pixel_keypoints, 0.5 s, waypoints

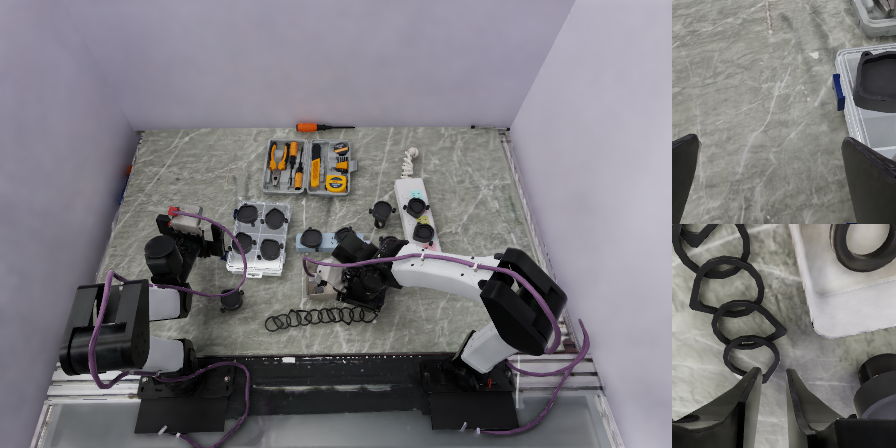R 73 189 965, -25 47 85, 21 -83 52, 16. L -323 4 1006, 12 -74 67, 99 17 0, 88. Camera 953, 1 -52 -85

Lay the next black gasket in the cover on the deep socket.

R548597520529635515531610519 L351561500390508500347497500
